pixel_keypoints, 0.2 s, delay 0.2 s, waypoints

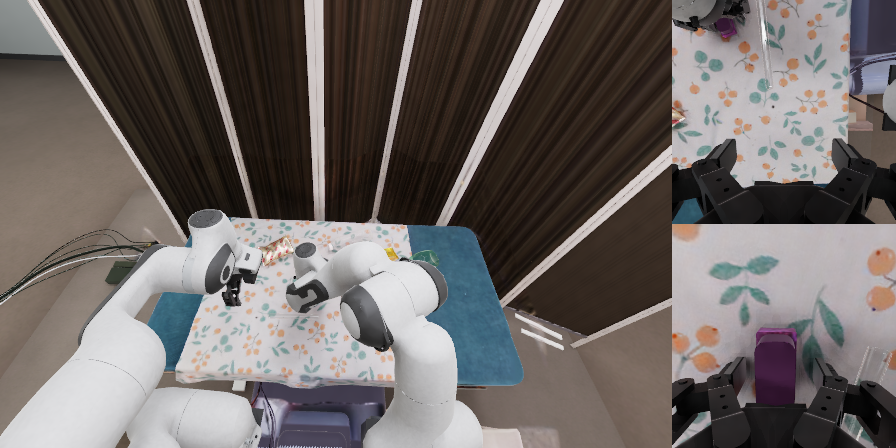R -104 294 1131, -2 65 76, 20 75 -63, 60. L -285 199 845, -2 65 76, -9 76 -65, 85. Camera 1077, 3 -64 -77

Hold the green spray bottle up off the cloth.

R473585497473591500476622493
